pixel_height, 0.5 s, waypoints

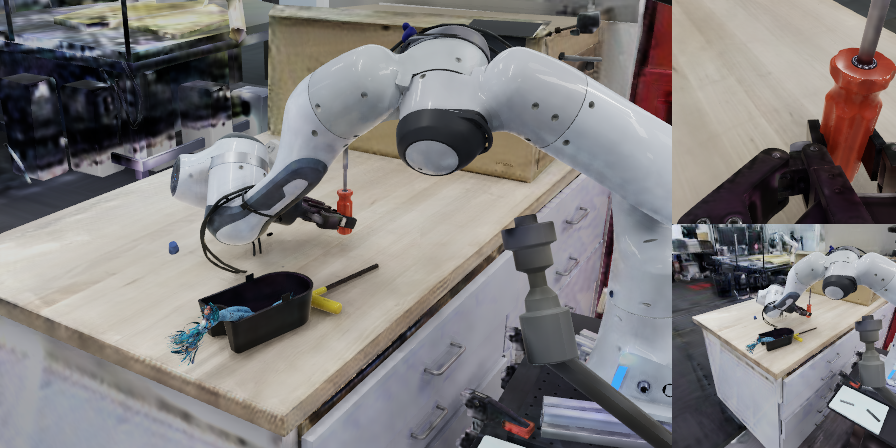R 18 572 1385, 84 39 38, 42 -2 -91, 28. Camera 620, 0 39 92, 100 0 0

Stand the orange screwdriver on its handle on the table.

R347229029500499498479
